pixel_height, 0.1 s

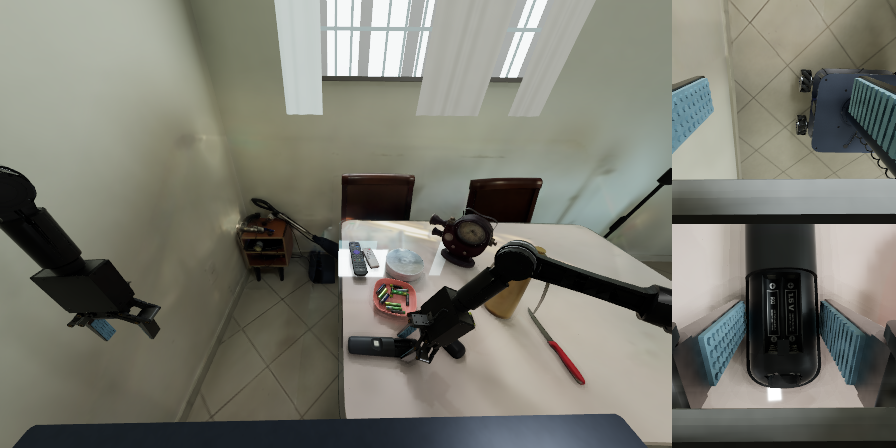R 190 603 300, -40 91 3, 8 0 100, 51. L -442 477 258, 2 100 -2, 100 -1 4, 84. Base. Camera 622, 0 57 82, 100 -1 0

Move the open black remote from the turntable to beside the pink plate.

R404346017500500500489 L134335146 B500500500
